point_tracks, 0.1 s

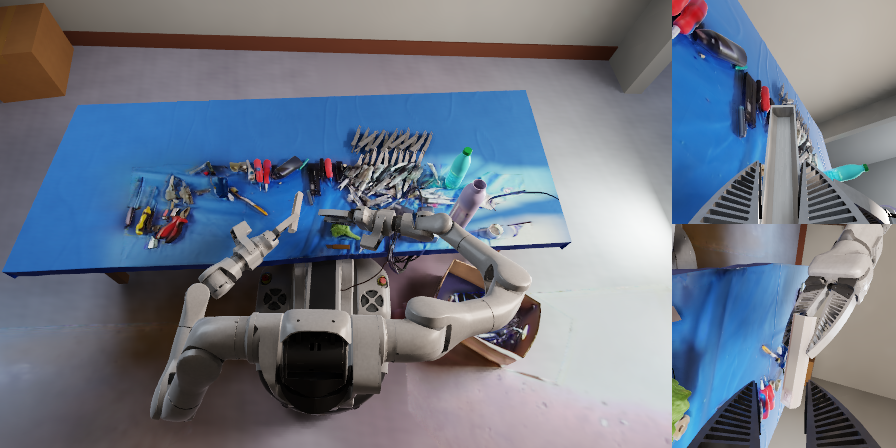R -36 -27 1340, -93 -11 36, -30 -35 -89, 48. L -149 -16 1338, 60 -54 59, 47 -37 -81, 38. Camera 1279, 2 -48 -88
0: (358.8, 219.9, 1.296)
1: (328.7, 219.6, 1.370)
2: (322.2, 212.2, 1.309)
10: (267.7, 239.1, 1.267)
11: (295.7, 216.1, 1.315)
12: (289.3, 222.5, 1.361)

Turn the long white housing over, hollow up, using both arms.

0: (365.6, 214.8, 1.278)
1: (338.3, 219.8, 1.364)
2: (328.4, 215.9, 1.306)
10: (270.5, 239.6, 1.261)
11: (297.0, 220.3, 1.331)
12: (288.4, 223.6, 1.362)
